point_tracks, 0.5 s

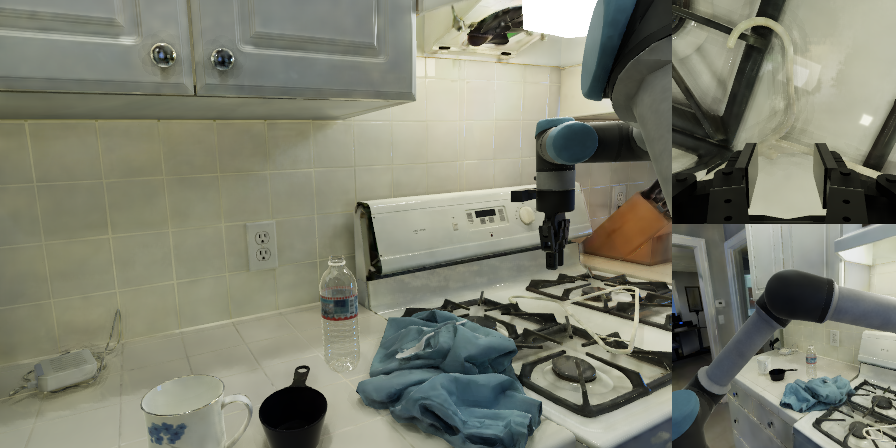R 482 78 936, 6 99 12, 69 -13 71, 34. Camera 359, -4 -99 -16
0: (555.1, 205.2, 0.921)
1: (550.9, 261.9, 0.917)
2: (558.7, 257.2, 0.955)

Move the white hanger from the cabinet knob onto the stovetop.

0: (555.2, 203.7, 0.920)
1: (551.0, 260.4, 0.916)
2: (558.9, 255.7, 0.955)
